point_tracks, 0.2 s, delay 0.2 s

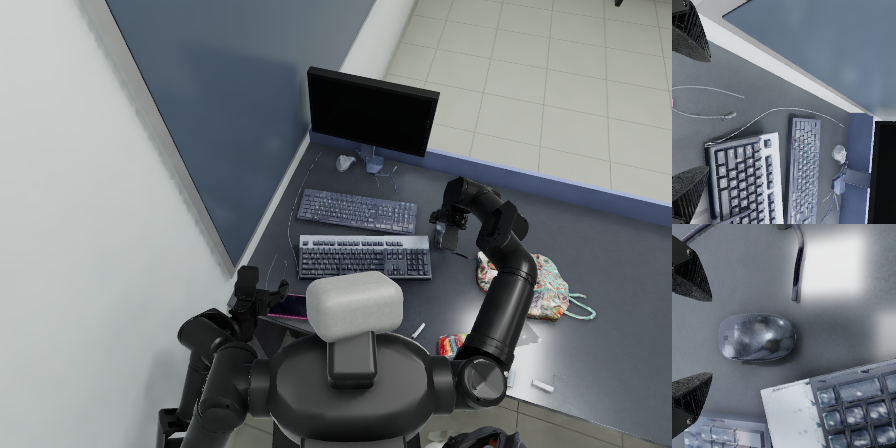R 391 4 1454, 10 24 97, -96 -22 16, 67. L -205 160 1234, 12 -36 92, 99 10 -8, 92. Camera 1302, -1 -55 -84
0: (451.6, 216.4, 1.339)
1: (458.3, 227.8, 1.448)
2: (433.6, 222.4, 1.461)
10: (256.3, 298.2, 1.123)
11: (286.4, 279.3, 1.229)
12: (250.0, 275.0, 1.239)

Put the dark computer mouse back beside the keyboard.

0: (448.2, 226.5, 1.374)
1: (454.9, 236.6, 1.483)
2: (430.4, 231.8, 1.496)
